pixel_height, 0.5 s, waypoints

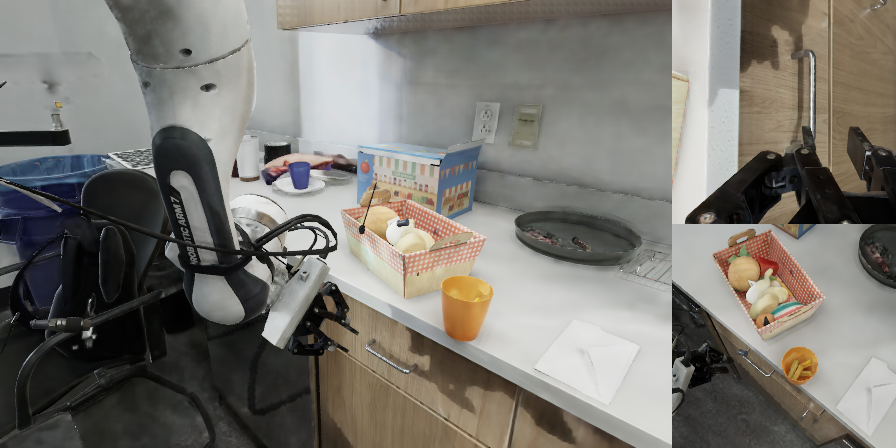R 12 450 598, 71 68 17, -53 68 -50, 31. Camera 589, 0 36 93, 100 1 0

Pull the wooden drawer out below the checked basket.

R384360081501501497499
